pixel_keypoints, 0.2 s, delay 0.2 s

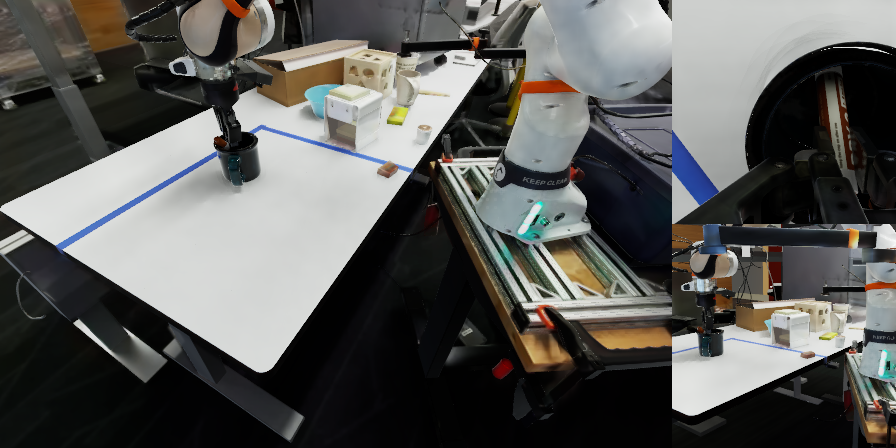R -249 -186 793, 0 75 66, 50 57 -65, 17. Camera 466, 1 -75 -66

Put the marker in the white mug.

R379281454390359453393363466
